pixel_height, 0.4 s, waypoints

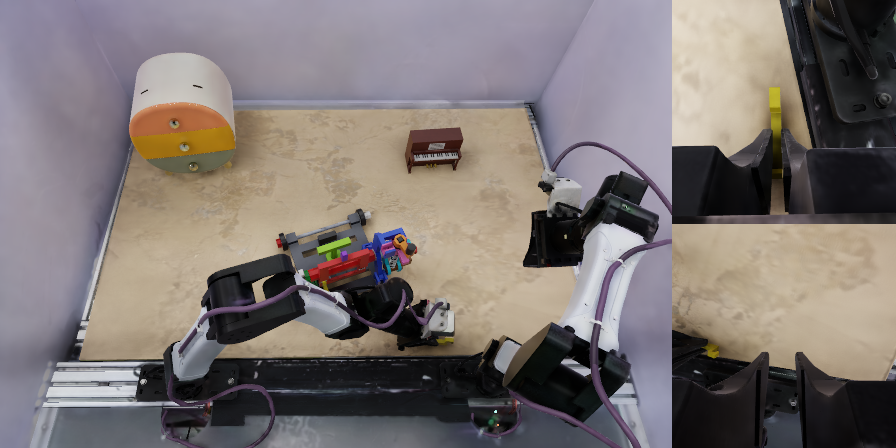R 387 784 361, -18 90 39, 98 14 12, 22. L 214 946 247, 89 43 -15, -15 -4 -99, 7. Camera 966, 0 87 49, 100 0 0

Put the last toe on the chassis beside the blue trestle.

R534259183500500500499 L430323096484468516493
